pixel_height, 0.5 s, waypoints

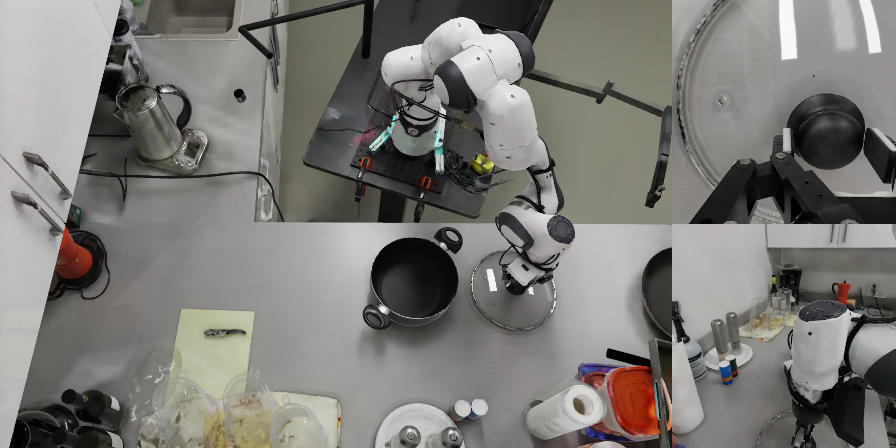R 522 1465 561, 0 100 -1, 99 0 -11, 55. Camera 1518, 0 89 46, 100 0 0

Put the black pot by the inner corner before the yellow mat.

R517283053501499500515
